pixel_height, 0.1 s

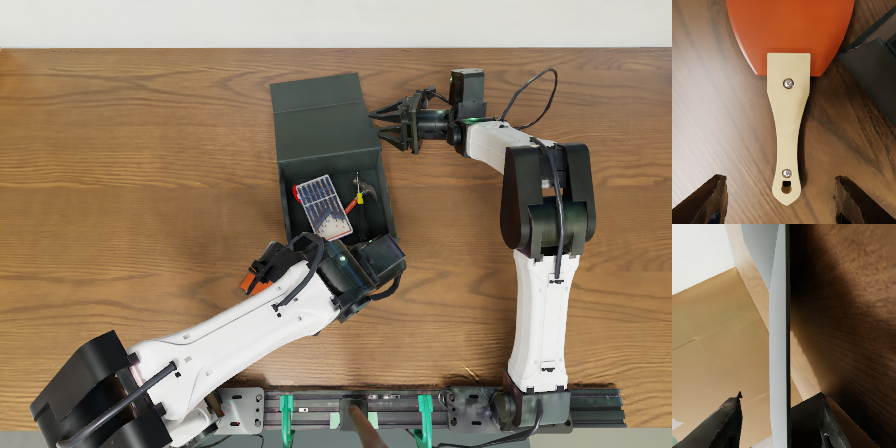R 84 737 471, -93 29 21, 18 89 -43, 37. L -46 685 115, -25 95 17, 55 0 84, 45. Camera 789, 0 94 33, 100 0 0

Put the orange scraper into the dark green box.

R372126044498500500499 L312296104499501500501
